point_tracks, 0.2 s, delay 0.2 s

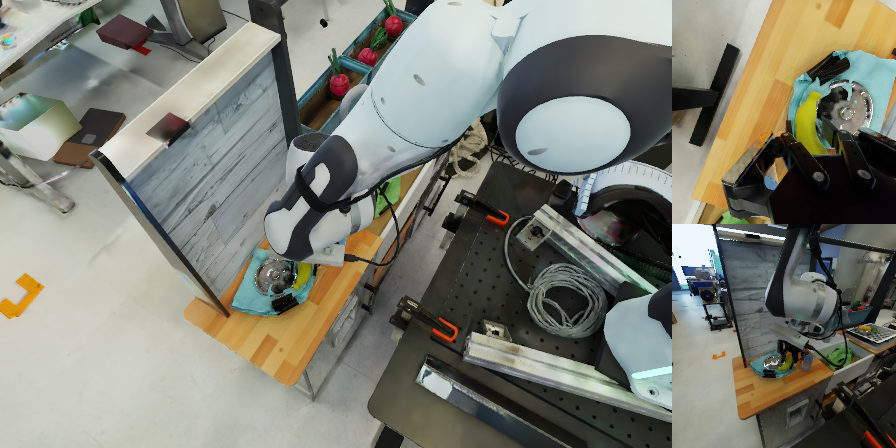R -71 100 889, -10 68 72, -99 -11 -3, 43. Camera 848, 0 -52 -86
0: (306.5, 232.9, 0.802)
1: (317.9, 270.4, 0.890)
2: (289.8, 267.4, 0.888)

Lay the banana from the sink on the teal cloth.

0: (306.1, 224.3, 0.773)
1: (317.9, 264.0, 0.861)
2: (288.9, 260.9, 0.859)
